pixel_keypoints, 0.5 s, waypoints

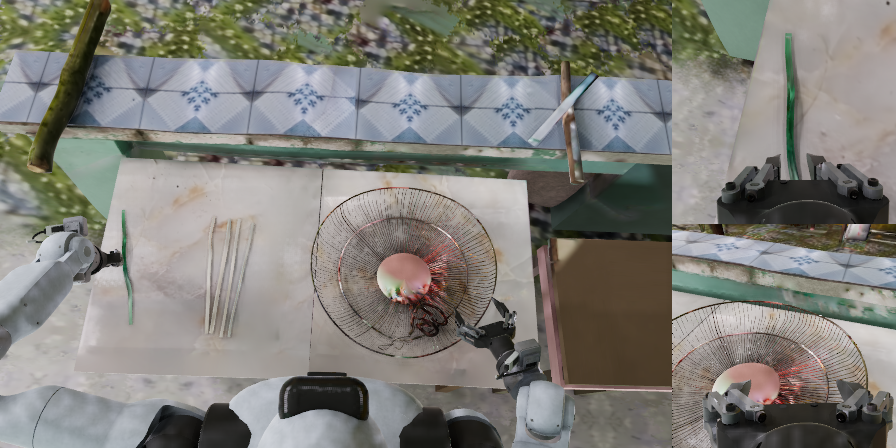R 312 181 1198, -22 -53 82, 97 -24 10, 90. L -564 99 1357, -6 12 99, 98 -17 8, 28. Camera 1379, 1 -37 -93

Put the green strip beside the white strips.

L273558546296559542281563542
